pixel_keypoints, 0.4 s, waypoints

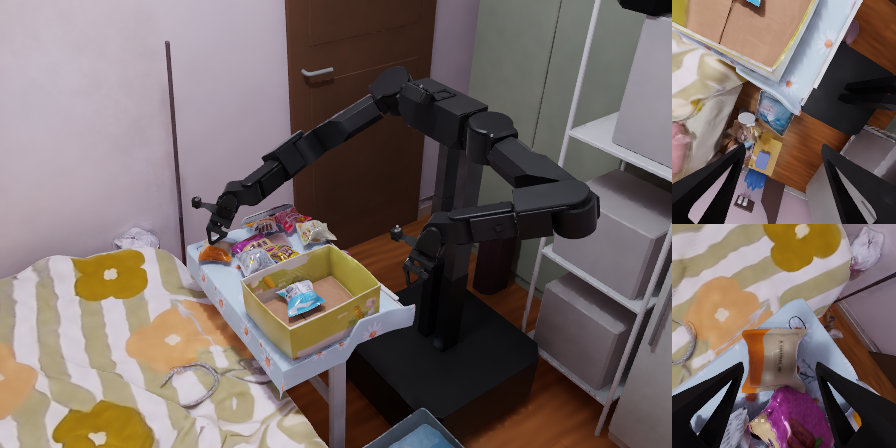R -387 31 1999, -42 72 55, 7 -58 81, 84. L 214 132 1656, -22 73 65, 47 -50 73, 86. Camera 1241, 0 -83 -56

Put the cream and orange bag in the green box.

R391473502375530499384500504 L595526500587557502572593498
